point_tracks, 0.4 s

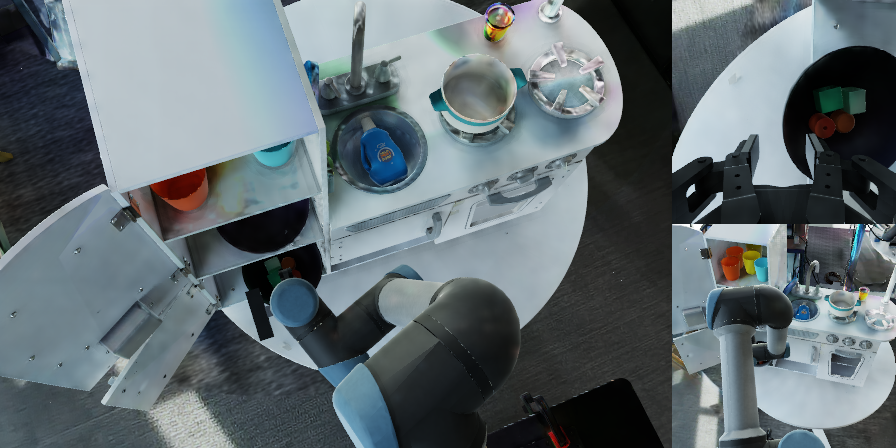R -81 159 1387, -5 13 99, -31 -95 11, 40. Camera 1119, 0 -29 -96
0: (294.9, 303.1, 1.268)
1: (300.0, 318.5, 1.384)
2: (290.8, 289.6, 1.390)

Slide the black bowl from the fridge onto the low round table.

0: (293.6, 302.8, 1.295)
1: (298.7, 317.8, 1.411)
2: (289.7, 289.4, 1.417)
